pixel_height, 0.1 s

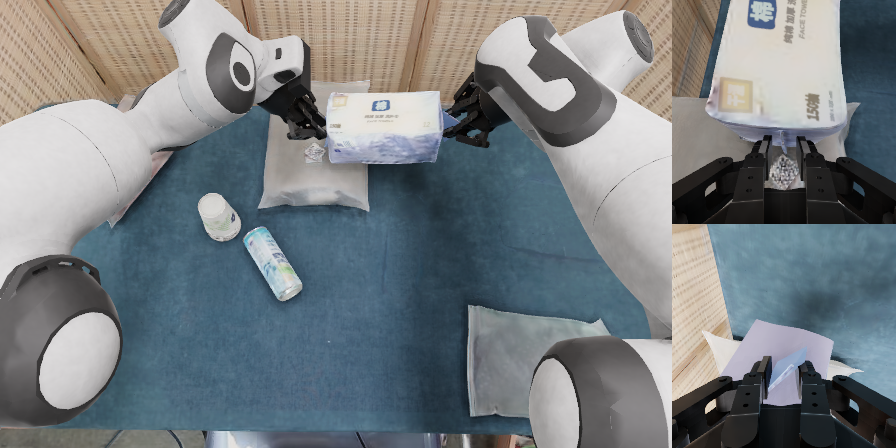R 220 679 472, -44 87 22, 2 26 -97, 22. L -23 708 485, 57 82 0, 3 -1 -100, 22. Camera 862, 1 93 37, 100 -1 0

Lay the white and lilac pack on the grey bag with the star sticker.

R427118180498502498500 L309118173501501493501
